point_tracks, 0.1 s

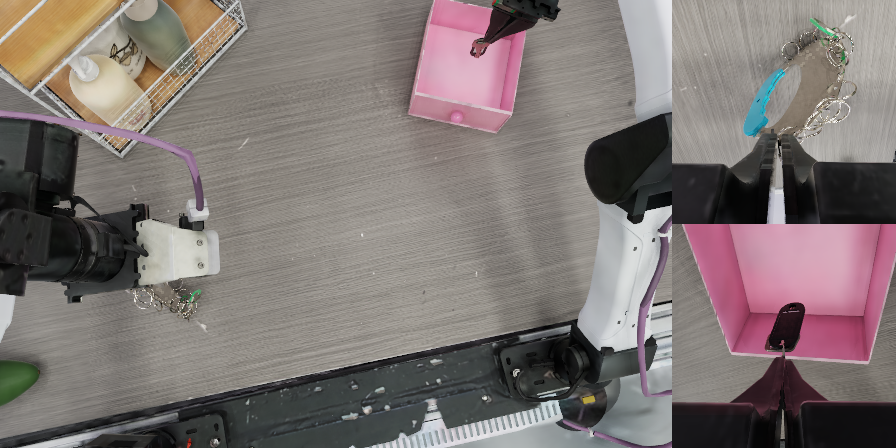R 214 -263 648, -13 3 99, 94 32 11, 2. L -236 45 548, 24 14 96, 11 98 -17, 2. Camera 745, 1 -17 -99
0: (543.1, -16.9, 0.529)
1: (486.5, 27.1, 0.647)
2: (501.1, 33.0, 0.650)
10: (42.8, 254.3, 0.433)
11: (130.0, 272.6, 0.546)
12: (129.2, 253.3, 0.550)

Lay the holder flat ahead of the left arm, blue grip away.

0: (528.5, 1.2, 0.568)
1: (477.7, 39.5, 0.686)
2: (490.2, 44.6, 0.688)
10: (14.6, 269.4, 0.441)
11: (101.7, 284.3, 0.555)
12: (101.1, 267.2, 0.559)
